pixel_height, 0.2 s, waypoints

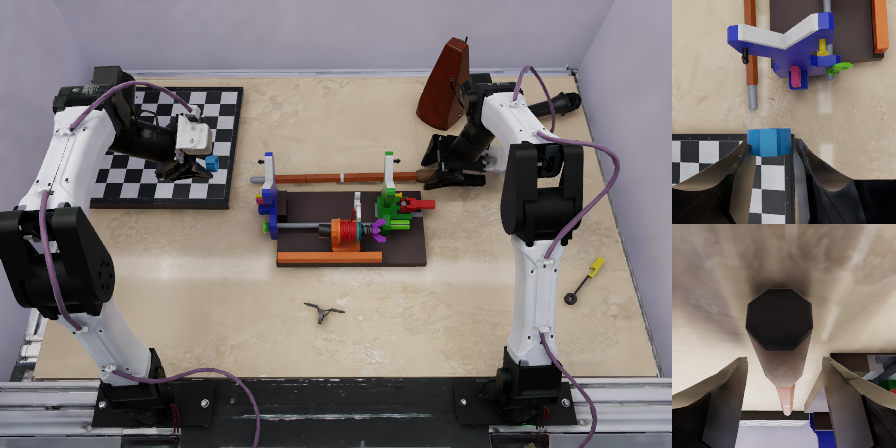R 187 936 621, -23 97 1, 0 0 -100, 56. L -230 773 538, 79 60 15, -1 25 -97, 27. Camera 957, -1 88 48, 100 1 0

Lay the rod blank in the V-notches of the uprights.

R430176017499500500501 L208164184500500500488
